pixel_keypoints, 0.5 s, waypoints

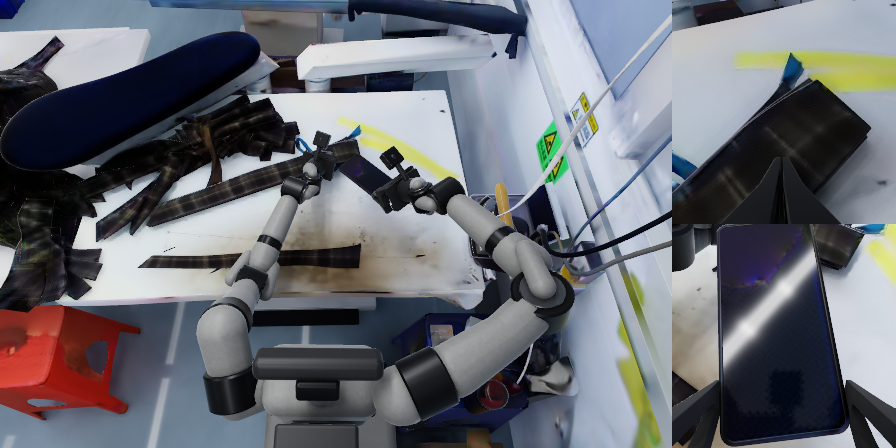R 132 -92 1062, -44 -10 89, 77 -55 32, 78. L -19 -216 1268, 40 -50 77, 90 38 -23, 2. Camera 1057, 0 -49 -87

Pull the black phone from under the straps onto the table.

R579487462541490471557471459 L466420471490404473482398476
